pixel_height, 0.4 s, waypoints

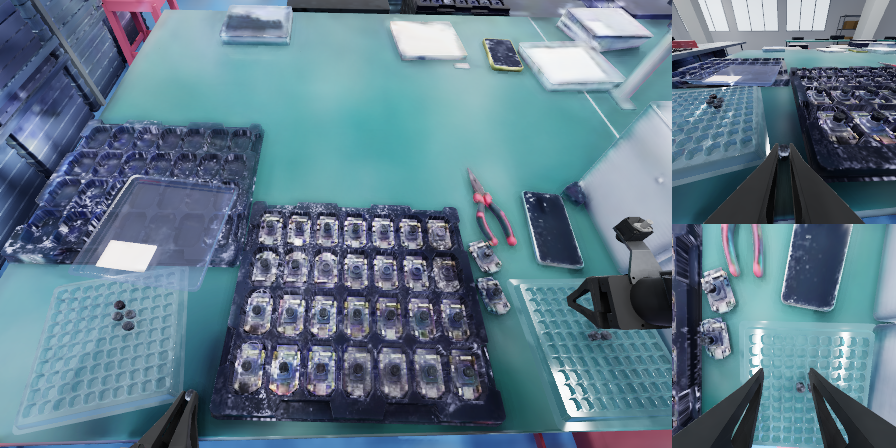R 399 453 170, -4 94 35, 100 2 6, 51. L -189 500 38, 4 24 97, 100 0 -5, 12. Camera 518, 2 83 56, 100 -3 0

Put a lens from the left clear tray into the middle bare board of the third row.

R591301065500500500501 L187400019493499500494
